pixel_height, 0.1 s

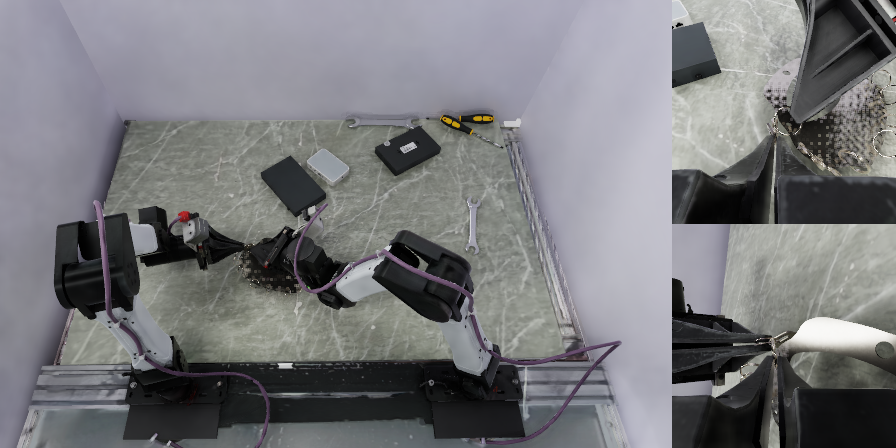R -158 890 460, -67 29 68, 52 84 15, 4. L -203 889 467, 96 9 25, 25 4 -97, 3. Camera 957, 2 86 51, 100 -3 0

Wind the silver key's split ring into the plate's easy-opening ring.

R258249066499499503496 L238244071504500500497
